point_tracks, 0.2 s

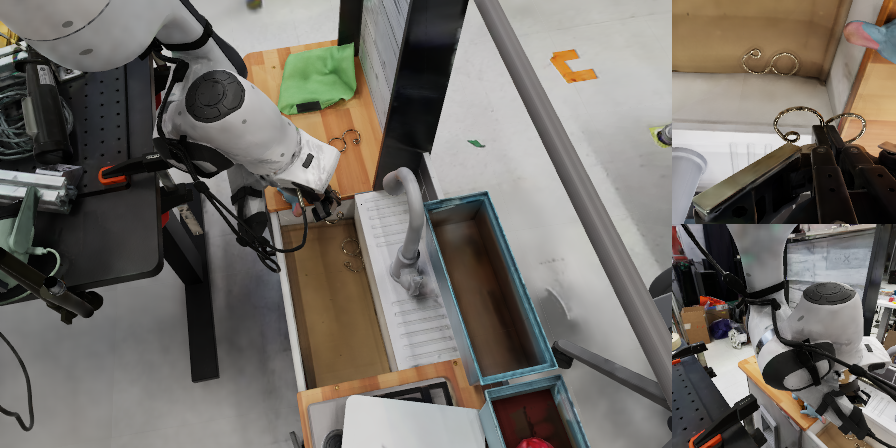R -7 -39 862, 39 31 87, -28 -86 43, 6. Camera 959, 0 -45 -89
0: (300.7, 173.7, 0.758)
1: (334.1, 207.7, 0.856)
2: (330.0, 195.2, 0.867)

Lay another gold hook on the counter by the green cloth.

0: (303.3, 151.9, 0.776)
1: (334.0, 181.4, 0.881)
2: (328.8, 173.0, 0.889)
